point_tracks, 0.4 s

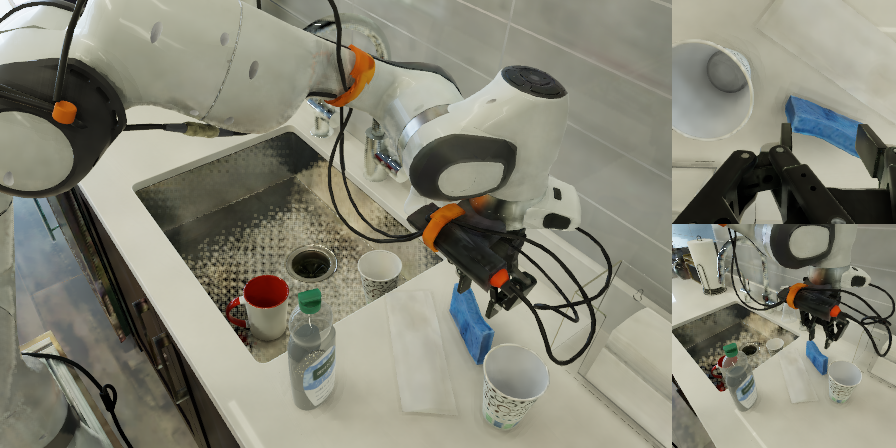R 203 106 829, 0 74 68, -58 -55 60, 52. Camera 798, 0 -73 -68
0: (493.6, 237.6, 0.747)
1: (497.3, 314.5, 0.807)
2: (460.4, 282.9, 0.850)

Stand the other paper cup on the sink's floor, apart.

0: (519.2, 262.3, 0.710)
1: (520.6, 341.0, 0.770)
2: (480.9, 306.6, 0.813)
